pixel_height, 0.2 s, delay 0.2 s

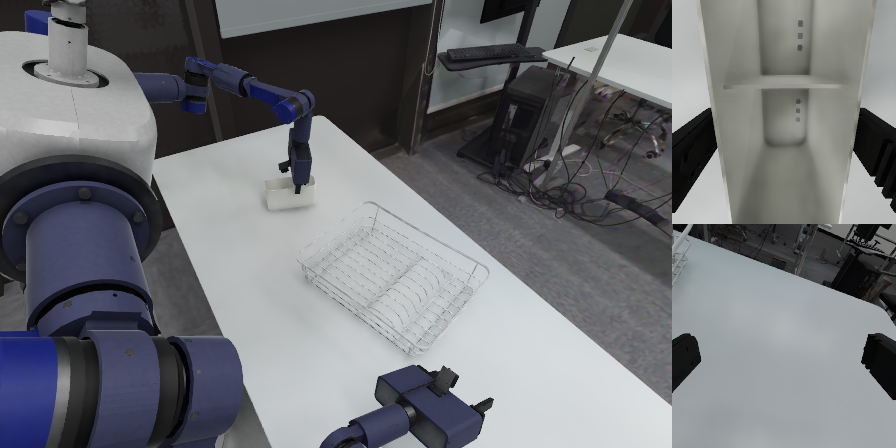R 229 693 328, 80 38 46, 58 -30 -76, 82. L -121 731 989, -15 98 10, -19 -13 97, 59. Camera 822, 0 67 74, 100 0 0

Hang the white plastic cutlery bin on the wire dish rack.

R464388128500500500500 L296183091500500500482
